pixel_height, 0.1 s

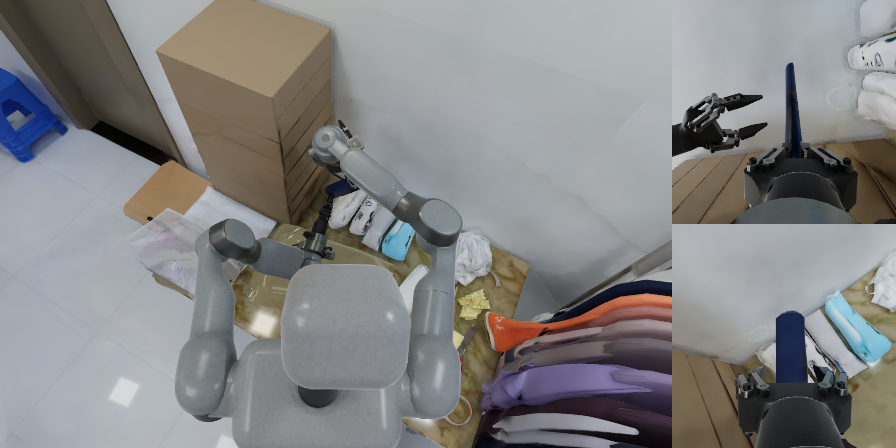R 80 1073 803, 25 90 36, 47 21 -86, 77. L 16 1134 779, 31 -13 94, -10 98 17, 13. Camera 1359, 2 87 50, 100 -2 0

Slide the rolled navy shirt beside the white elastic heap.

R353176283500500500499 L333192226501500500487
